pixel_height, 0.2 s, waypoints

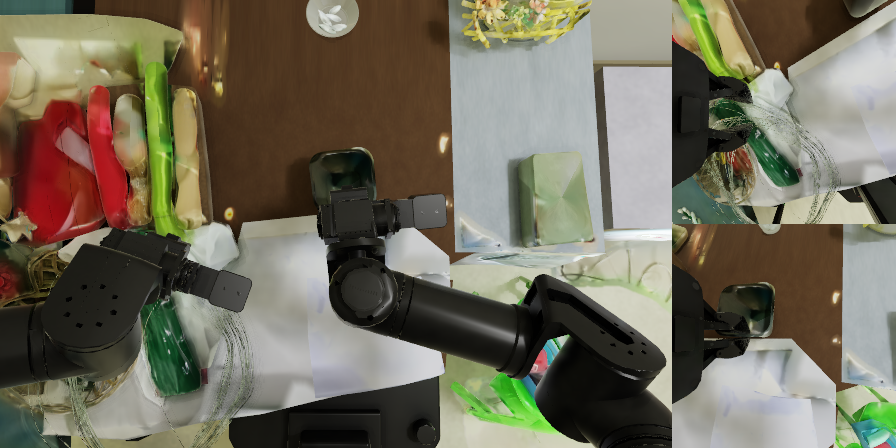R 19 780 108, -2 98 19, 10 19 -98, 5. L -273 743 -1, -20 98 -5, -32 -11 -94, 39. Camera 852, 0 99 11, 100 0 0

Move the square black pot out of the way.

R346206084502500500495 L172271121500500500461
